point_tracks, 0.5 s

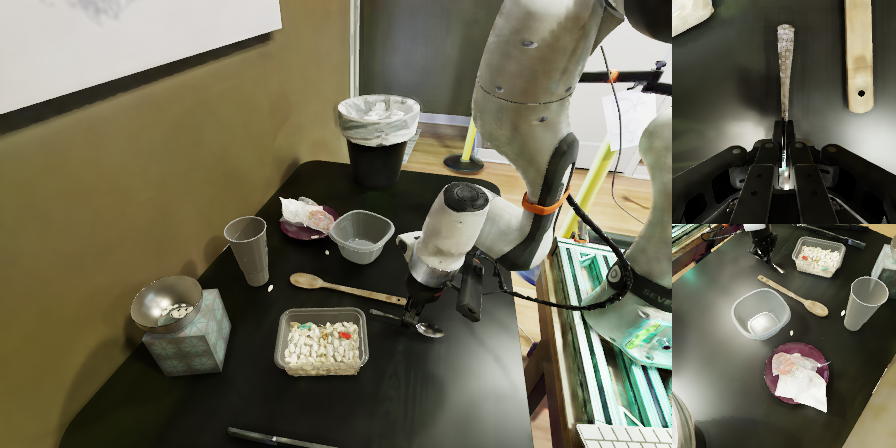R 157 217 725, -13 76 64, 41 -54 73, 6. Camera 641, -4 -80 -60
0: (422.6, 287.1, 0.649)
1: (405.1, 326.1, 0.715)
2: (408.0, 317.2, 0.734)

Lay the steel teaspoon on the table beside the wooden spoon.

0: (416.9, 288.2, 0.658)
1: (400.3, 324.5, 0.729)
2: (402.6, 317.5, 0.744)
